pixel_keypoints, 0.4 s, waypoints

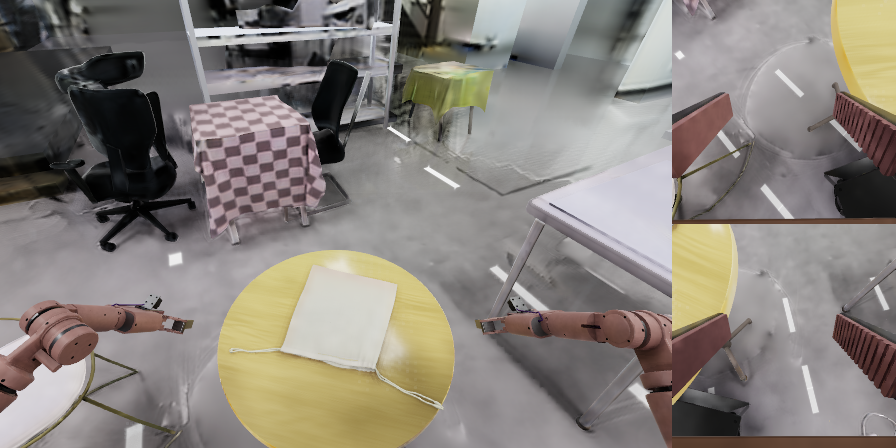R 395 243 806, -13 25 96, 98 -14 17, 81. L -407 244 819, 18 29 94, 95 19 -24, 81. Base. Camera 740, 0 -79 -61

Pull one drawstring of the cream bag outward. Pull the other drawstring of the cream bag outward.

R660649455613678432643652459 L333622486378664449356629486 B500500500
